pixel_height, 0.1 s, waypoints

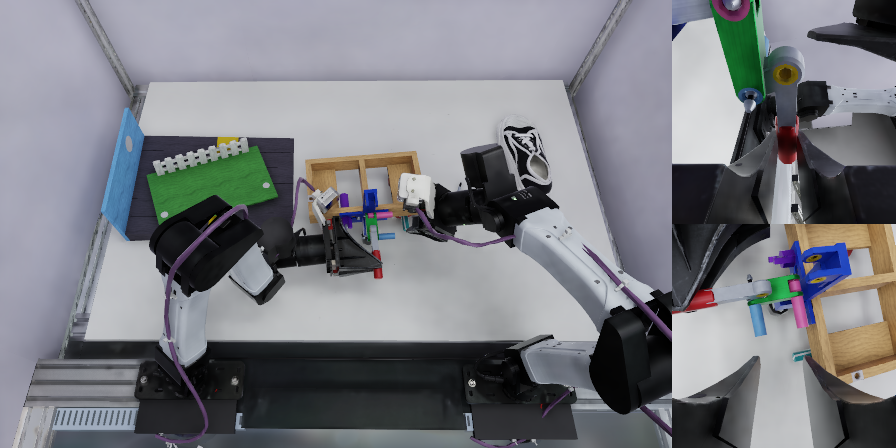R 127 796 446, -77 59 25, 12 -24 96, 37. L 55 843 383, 99 1 12, 3 -98 -18, 16. Camera 955, -2 88 48, 100 2 0

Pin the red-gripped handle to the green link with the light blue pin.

R426205179491540503501 L374253138502500499484
